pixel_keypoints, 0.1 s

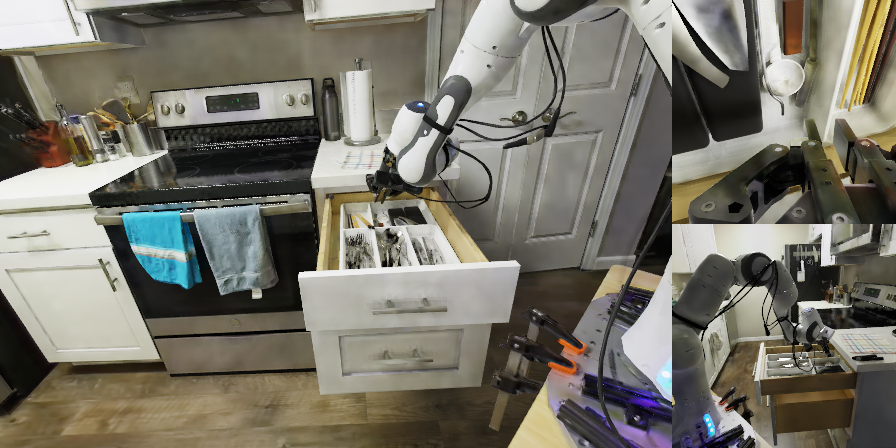R 141 -81 1051, -18 59 79, -98 -20 -7, 18. Camera 326, -7 -89 -44

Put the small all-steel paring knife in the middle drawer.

R553425507548465508534461507
